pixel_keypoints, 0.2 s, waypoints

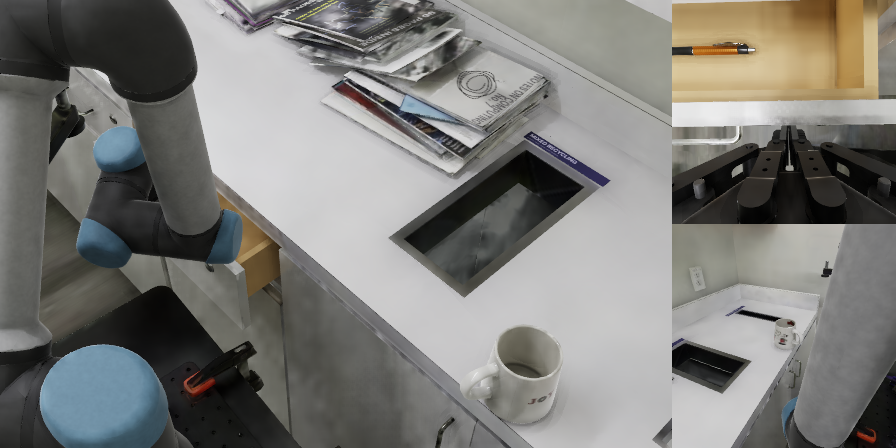R -254 41 1424, 19 52 83, 68 54 -49, 1. Camera 1020, 0 -67 -74

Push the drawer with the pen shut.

R343469511370513511375522513
